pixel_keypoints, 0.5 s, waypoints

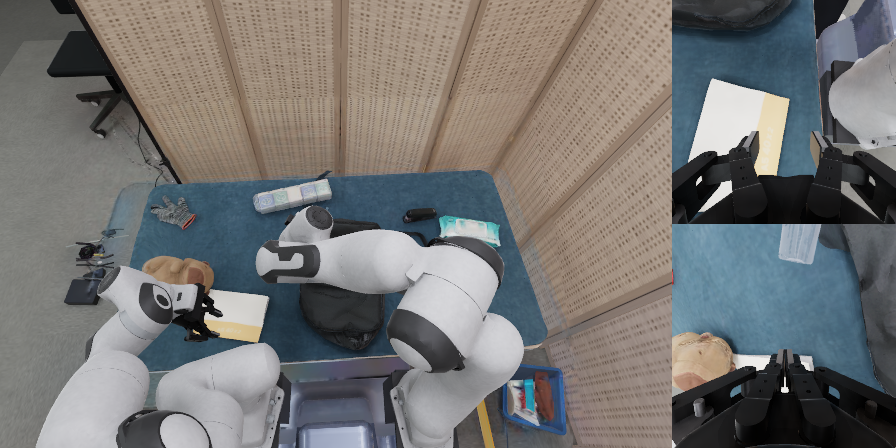R -184 115 1085, -44 40 80, 84 49 22, 1. L -344 286 1001, 46 50 73, 4 81 -58, 49. Camera 1160, 0 -51 -86

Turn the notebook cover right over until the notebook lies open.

R415543568399564550402565552 L340664546374700533377661537
